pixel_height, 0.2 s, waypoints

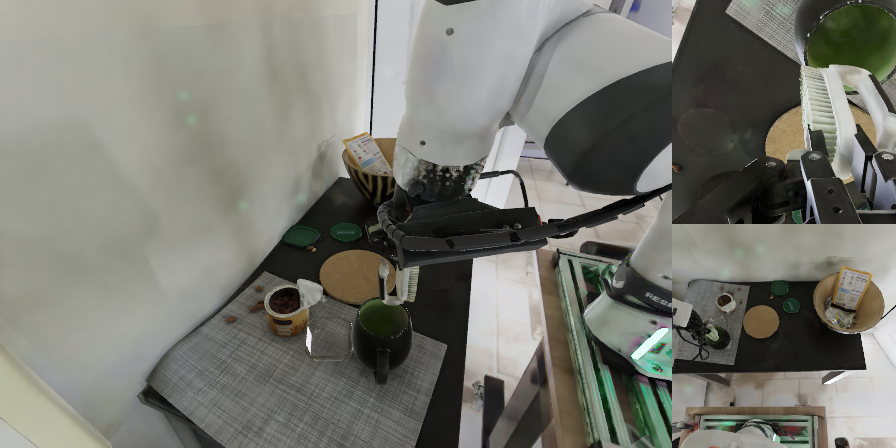R 100 312 367, 0 96 29, -99 3 -12, 19. Camera 540, -1 56 83, 100 2 0

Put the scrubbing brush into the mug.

R396261232497500504482
